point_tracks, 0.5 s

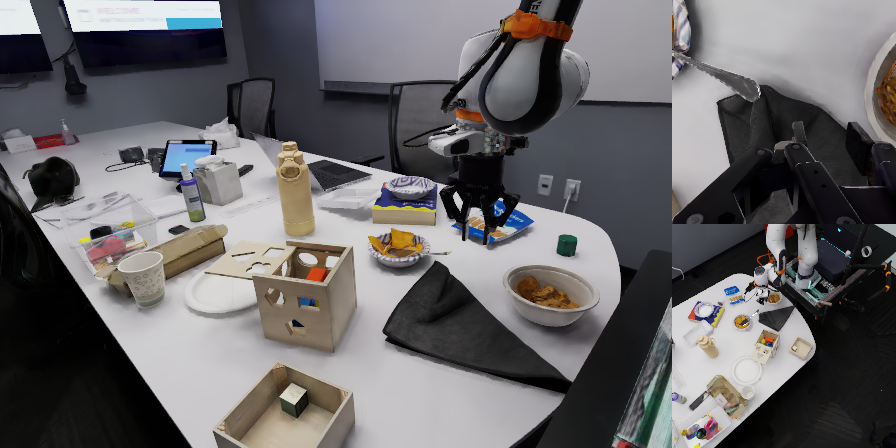R 264 22 716, 10 90 43, 82 17 -55, 35. Camera 483, -8 -90 -42
0: (479.7, 175.2, 0.665)
1: (461.1, 233.1, 0.731)
2: (491.1, 238.5, 0.701)

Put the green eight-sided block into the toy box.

0: (508.4, 171.7, 0.695)
1: (487.8, 227.0, 0.763)
2: (517.2, 232.9, 0.731)
